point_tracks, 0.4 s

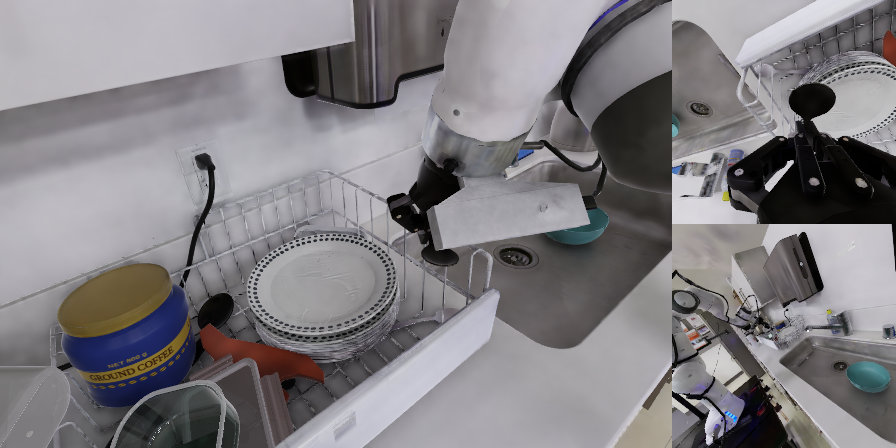R 124 12 501, -1 53 85, -98 15 -11, 10. Camera 519, -9 -84 -54
0: (453.1, 176.0, 0.400)
1: (439.0, 231.5, 0.503)
2: (417.5, 234.8, 0.500)

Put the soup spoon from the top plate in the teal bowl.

0: (561.6, 135.5, 0.431)
1: (524.4, 194.5, 0.535)
2: (510.9, 196.1, 0.533)
